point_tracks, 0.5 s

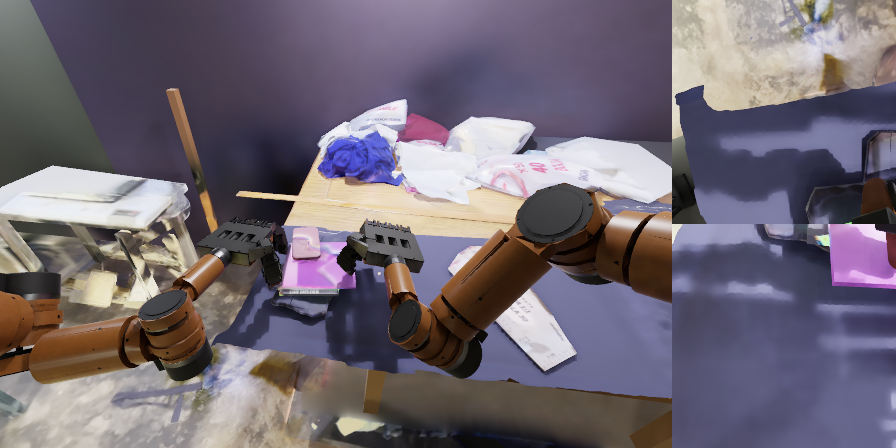R 55 110 769, -42 71 56, -59 26 -77, 61, tips -95 -72 150, -110 -133 153, -89 -154 147, -37 -90 43, -19 -109 35. L -166 121 765, 24 83 51, -37 -41 84, 101, tips -88 63 157, -138 166 149, -117 189 141, -37 90 43, -18 109 35. Base. Camera 601, 0 -80 -60
0: (379.6, 234.0, 0.702)
1: (364.5, 260.1, 0.800)
2: (348.1, 271.3, 0.738)
3: (-0.095, -0.072, 0.150)
4: (-0.110, -0.133, 0.153)
5: (-0.089, -0.154, 0.147)
6: (-0.037, -0.090, 0.043)
7: (-0.019, -0.109, 0.035)
10: (255.5, 233.0, 0.705)
11: (268.8, 258.4, 0.816)
12: (277.3, 283.3, 0.715)
13: (-0.088, 0.063, 0.157)
14: (-0.138, 0.166, 0.149)
15: (-0.117, 0.189, 0.141)
16: (-0.037, 0.090, 0.043)
17: (-0.018, 0.109, 0.035)
base: (0.000, 0.000, 0.000)

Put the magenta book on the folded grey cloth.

0: (379.2, 234.5, 0.703)
1: (364.3, 260.5, 0.802)
2: (348.0, 271.6, 0.740)
4: (-0.110, -0.132, 0.152)
5: (-0.090, -0.154, 0.146)
10: (255.6, 233.6, 0.706)
11: (268.8, 259.0, 0.817)
12: (277.3, 283.8, 0.716)
16: (-0.037, 0.091, 0.043)
